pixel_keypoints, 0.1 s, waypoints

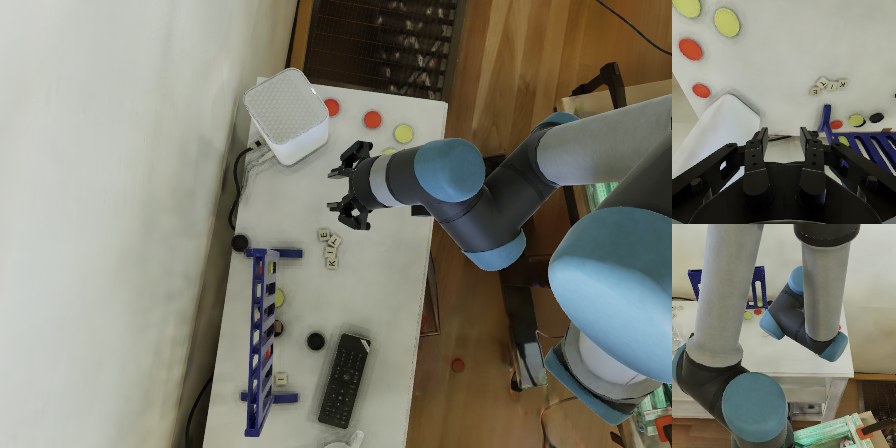R 2 -54 958, -49 4 87, -3 100 -7, 40. Camera 1088, 0 -7 -100

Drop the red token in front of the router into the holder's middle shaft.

R539358544520353552518406552
